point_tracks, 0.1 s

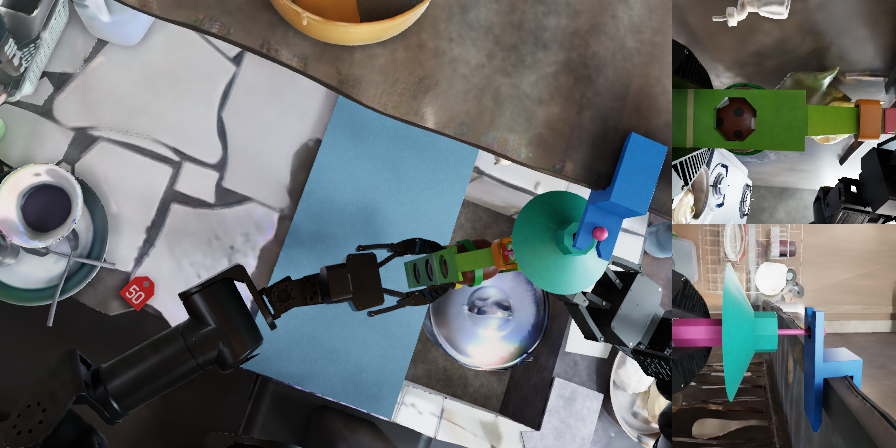R 235 26 680, -76 -59 -27, 56 -81 19, 22. L 154 64 909, 98 -16 13, 18 98 -12, 45. Camera 1380, 12 -13 -98
0: (619.9, 307.6, 0.713)
1: (540.8, 263.0, 0.676)
2: (559.6, 231.8, 0.684)
10: (361.2, 281.7, 0.893)
11: (445.3, 289.7, 0.905)
12: (436.6, 245.9, 0.912)

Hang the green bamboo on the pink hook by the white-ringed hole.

0: (620.0, 307.5, 0.713)
1: (545.7, 254.8, 0.678)
2: (554.7, 239.9, 0.682)
10: (364.0, 281.0, 0.893)
11: (445.0, 273.7, 0.907)
12: (442.4, 260.2, 0.909)
